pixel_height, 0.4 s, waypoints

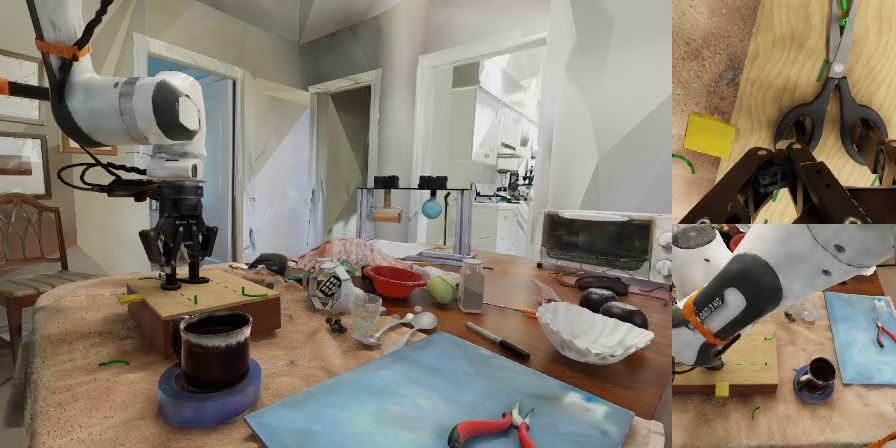R -268 159 606, 2 100 -3, 54 2 84, 37. Camera 233, 0 9 100, 100 -3 0

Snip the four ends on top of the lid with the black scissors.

R185279073500500500501
